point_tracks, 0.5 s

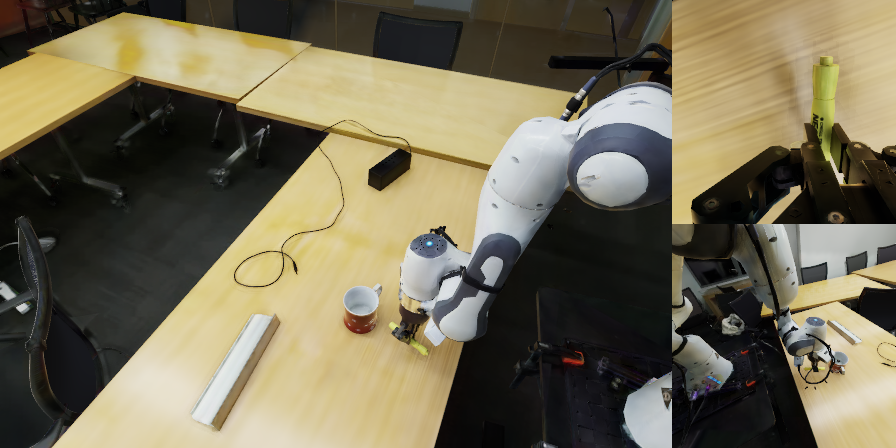R 185 286 1043, 1 71 70, -71 50 -49, 15. Camera 976, -2 -71 -70
0: (414.8, 309.8, 0.959)
1: (413.4, 332.5, 1.051)
2: (404.8, 341.2, 1.034)

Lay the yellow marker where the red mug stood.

0: (438.6, 296.7, 0.981)
1: (433.5, 321.9, 1.069)
2: (428.7, 326.7, 1.059)
